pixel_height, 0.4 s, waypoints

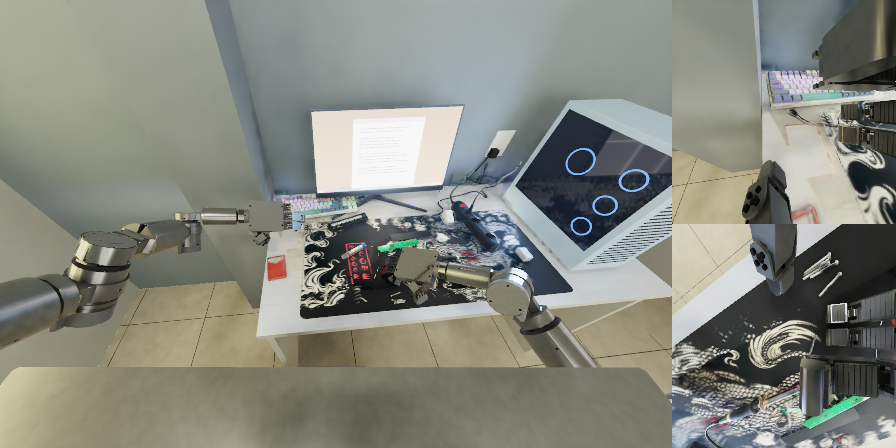R 235 658 356, 28 96 -8, 44 -20 -87, 58, tips -60 -58 142, -72 -121 139, -51 -144 139, -6 -90 64. L -197 611 555, -22 90 38, 82 -4 57, 89, tips -60 65 141, -78 163 130, -56 190 129, -11 105 33. Base. Camera 686, 1 72 69, 100 -1 0

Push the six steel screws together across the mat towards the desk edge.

R407288028500510500504t500500500r500500499 L280229075500500500502t500501500i500500500r500500500 B500500500
